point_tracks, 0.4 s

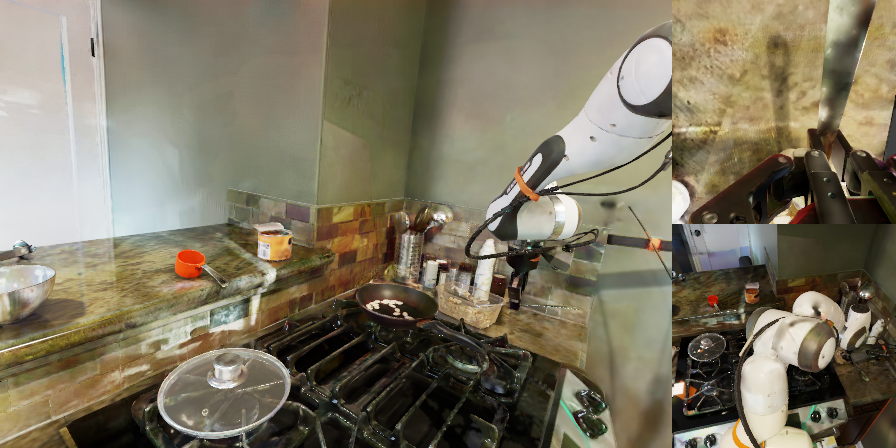R 477 212 896, 3 95 32, -62 27 -74, 13. Camera 425, 8 -98 -19
0: (521.9, 262.7, 0.858)
1: (516.8, 301.0, 0.908)
2: (514.0, 306.6, 0.884)

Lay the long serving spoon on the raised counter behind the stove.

0: (521.7, 247.7, 0.850)
1: (515.9, 288.1, 0.896)
2: (514.2, 291.3, 0.881)
